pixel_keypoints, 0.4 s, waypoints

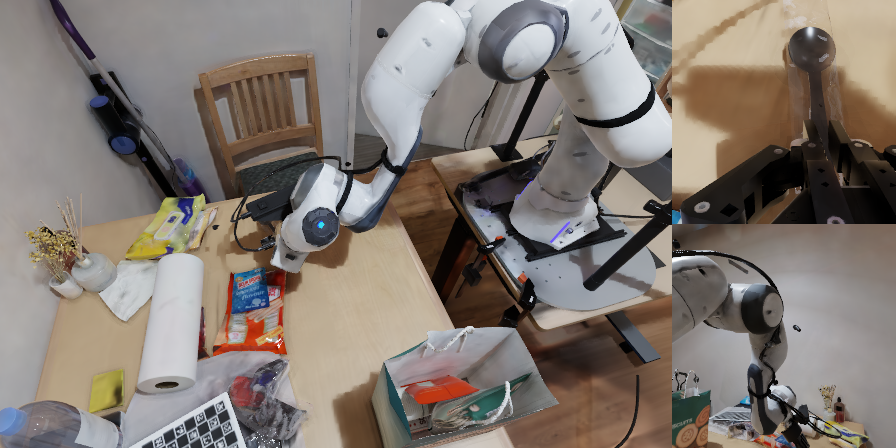R -151 32 950, -36 8 93, 84 -41 36, 13. Camera 788, 0 -64 -77

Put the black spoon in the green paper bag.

R461496420445504433452499429
